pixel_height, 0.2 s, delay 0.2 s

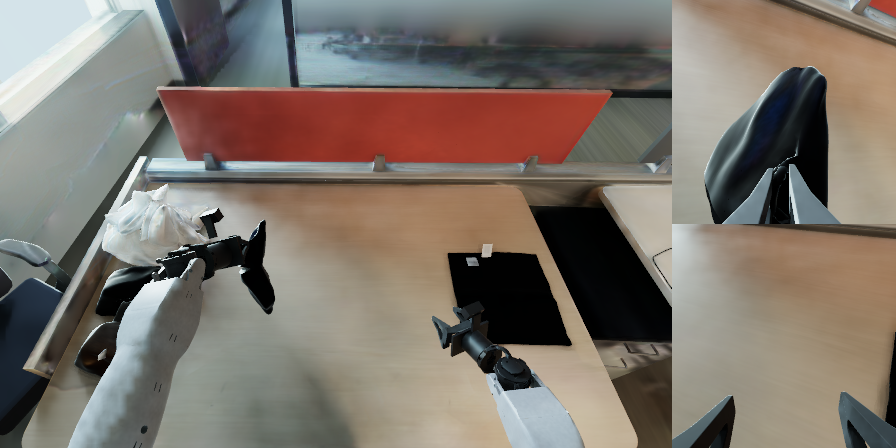R 291 823 352, -37 41 83, 92 5 39, 63. L -228 695 482, 33 63 71, 91 -41 -5, 10. Base. Camera 974, 0 78 62, 100 -1 0

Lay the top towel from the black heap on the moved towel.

R427317162508492502501 L285243273502507502490 B500500500
